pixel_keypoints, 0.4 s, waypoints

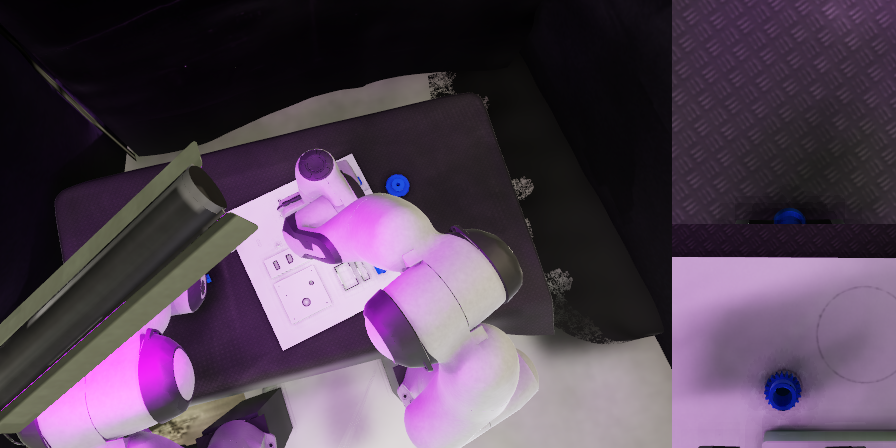R -39 -55 1221, 0 21 98, 90 -43 9, 32. L -341 102 1242, 0 22 97, 89 -45 10, 12. Camera 1257, 0 -21 -98

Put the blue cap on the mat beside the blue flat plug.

R483447500474475500496459500 L352548506370555505363561506
